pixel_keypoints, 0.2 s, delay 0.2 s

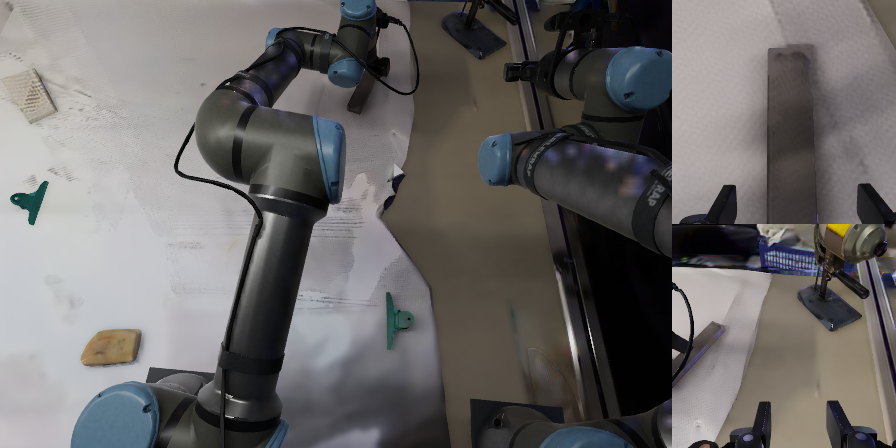R 373 -315 755, -6 -44 90, 100 -9 3, 40. L 86 -439 1090, 15 7 99, 93 34 -16, 80. Camera 897, -1 -40 -92

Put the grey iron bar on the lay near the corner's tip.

R718275500666270500698266500 L518238415538280425507266424
